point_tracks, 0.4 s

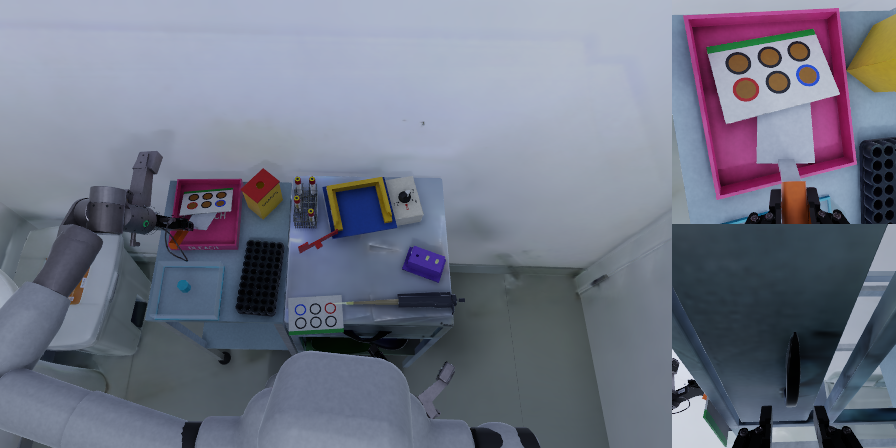R 95 321 1197, -56 -75 35, 1 42 91, 33. L -355 8 1115, 28 11 95, 96 -2 -28, 20. Camera 1134, 0 -40 -92
0: (402.5, 393.0, 1.155)
1: (374.4, 349.3, 1.173)
2: (373.0, 353.0, 1.221)
10: (151.4, 221.1, 1.000)
11: (192.0, 227.1, 1.109)
12: (177.4, 227.3, 1.120)

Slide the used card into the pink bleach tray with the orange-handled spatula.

0: (402.6, 393.0, 1.155)
1: (374.4, 349.3, 1.173)
2: (373.0, 353.1, 1.222)
10: (149.4, 240.7, 0.978)
11: (187.4, 244.9, 1.089)
12: (179.9, 244.9, 1.095)
